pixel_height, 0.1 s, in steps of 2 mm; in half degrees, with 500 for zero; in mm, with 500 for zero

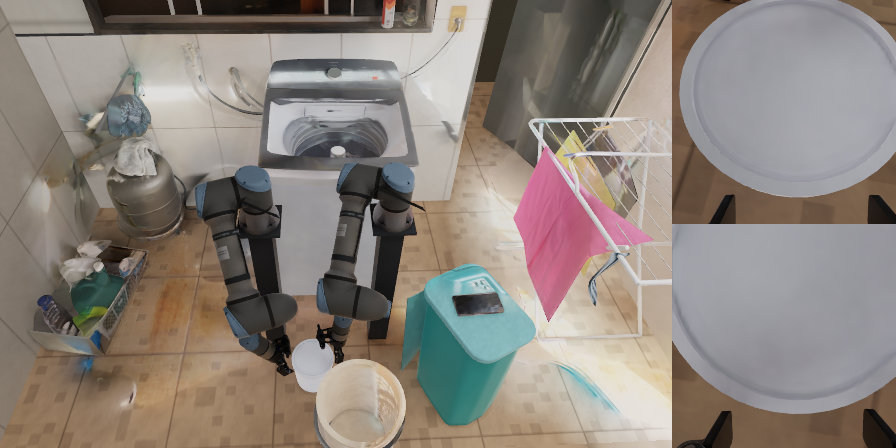R 17 1922 997, -12 99 -3, -21 0 98, 87. L -177 1924 953, 49 87 10, 22 -1 -98, 87. Camera 2107, 1 73 68, 100 -1 0

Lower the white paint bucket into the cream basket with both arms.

R334355087500500500501 L291364085500500500501
